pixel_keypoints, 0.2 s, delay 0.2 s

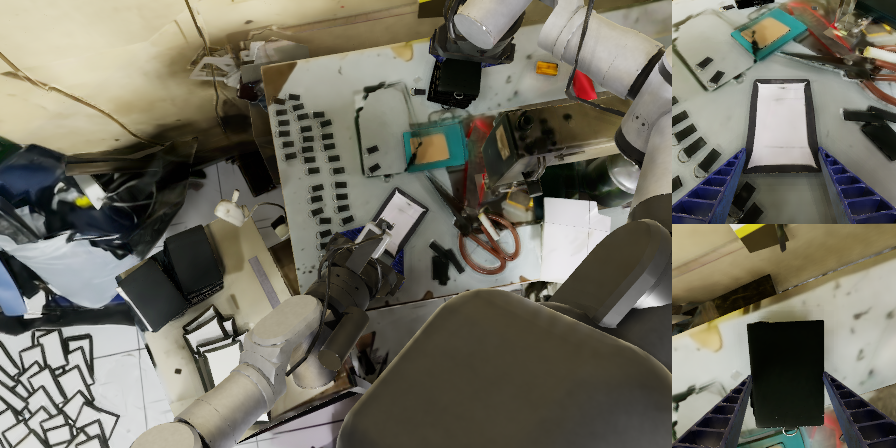R 226 -291 1068, 2 -4 100, 99 13 -1, 72. L 81 30 1045, 46 -50 74, 82 55 -13, 73. Camera 1042, 0 -21 -98

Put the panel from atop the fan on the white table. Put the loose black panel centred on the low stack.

R641232500597252500655263500 L516583500571551499522500501
